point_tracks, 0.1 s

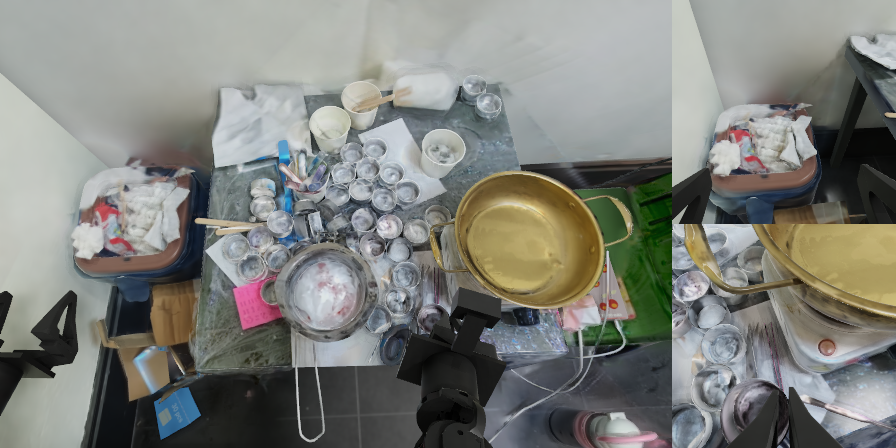R 146 128 506, 24 -40 88, 95 27 -14, 7. L -399 102 516, 3 -76 65, 100 1 -4, 89. Camera 600, -4 -38 -93
0: (449.1, 394.1, 0.400)
1: (437.4, 318.5, 0.508)
2: (457.5, 324.7, 0.505)
10: (-20.3, 394.8, 0.437)
11: (76.4, 301.2, 0.514)
12: (-3.1, 300.1, 0.518)

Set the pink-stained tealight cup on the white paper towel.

0: (450.6, 401.0, 0.396)
1: (440.3, 323.1, 0.503)
2: (457.1, 327.9, 0.500)
10: (-20.4, 394.8, 0.437)
11: (76.4, 301.2, 0.514)
12: (-3.0, 300.0, 0.518)
